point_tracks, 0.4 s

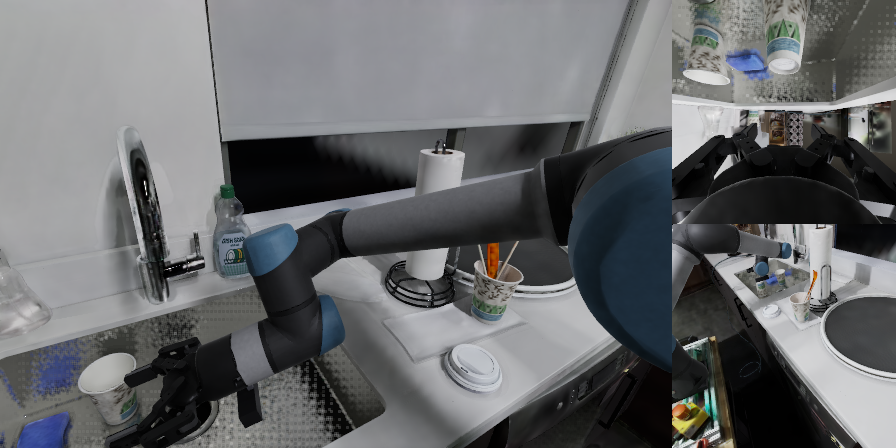R -276 240 422, -92 34 -19, 32 39 -86, 85. Camera 459, 4 -91 -41
0: (215.2, 369.7, 0.445)
1: (132.6, 376.6, 0.468)
2: (112.6, 448.7, 0.377)

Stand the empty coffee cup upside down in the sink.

0: (215.0, 359.7, 0.436)
1: (130.7, 366.7, 0.459)
2: (109.9, 438.5, 0.369)
